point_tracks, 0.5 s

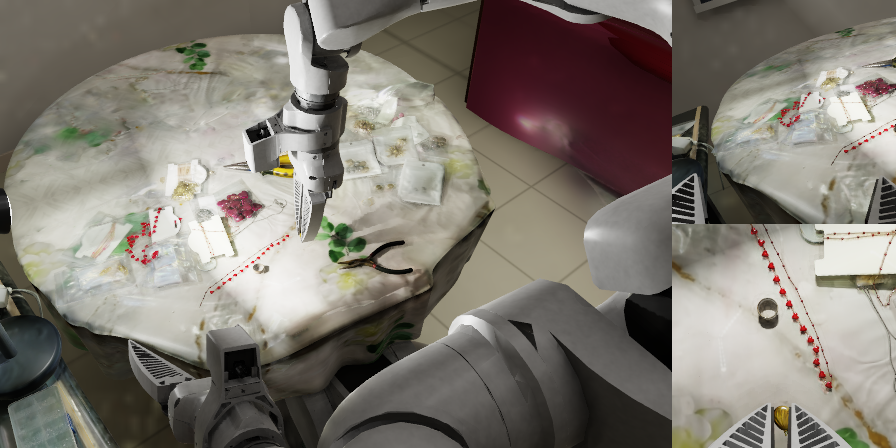R -47 11 1012, -8 73 68, -36 -66 66, 10. L -183 145 799, -44 -30 84, 89 -7 44, 119. Camera 772, 0 -70 -71
0: (310.2, 170.7, 0.931)
1: (308.9, 237.7, 1.002)
2: (302.7, 225.0, 1.022)
10: (215.3, 393.0, 0.698)
11: (241.6, 333.8, 0.830)
12: (128.6, 351.2, 0.768)

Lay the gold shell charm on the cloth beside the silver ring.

0: (287.3, 187.3, 0.924)
1: (285.2, 252.9, 0.996)
2: (279.9, 241.0, 1.014)
10: (215.3, 393.0, 0.698)
11: (241.5, 333.8, 0.830)
12: (128.8, 351.1, 0.768)
